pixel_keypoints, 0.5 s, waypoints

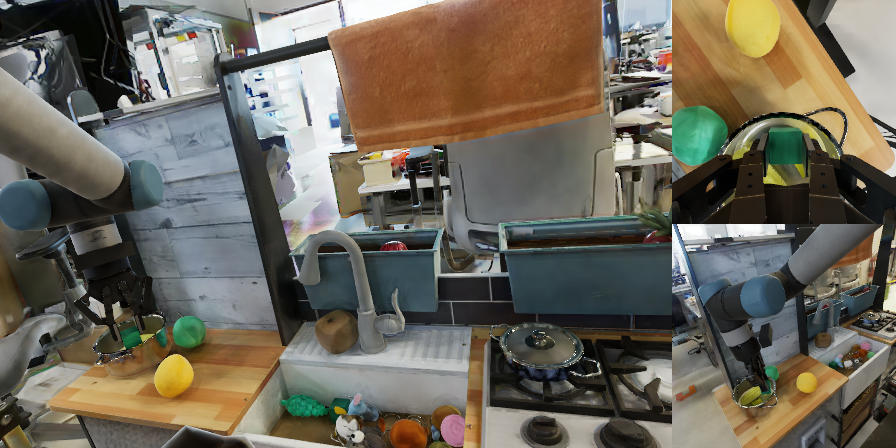R -388 195 769, 27 96 9, -81 28 -52, 27. Camera 428, -19 -93 -30

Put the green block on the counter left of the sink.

R265538484293627476281634494
